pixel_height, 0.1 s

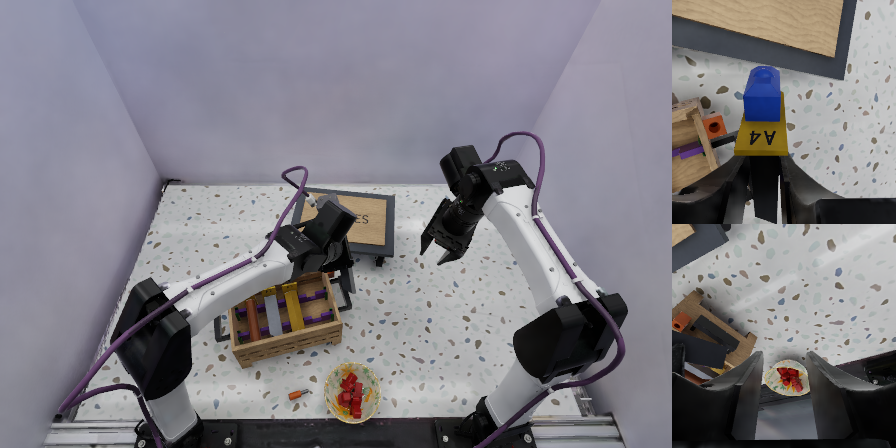R 221 641 432, -6 97 22, 84 17 -52, 36. L 31 701 453, 27 74 61, 93 -36 1, 20. Camera 871, 2 78 62, 100 -2 0

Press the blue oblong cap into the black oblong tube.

R433254230500500500501 L318281159466486516480
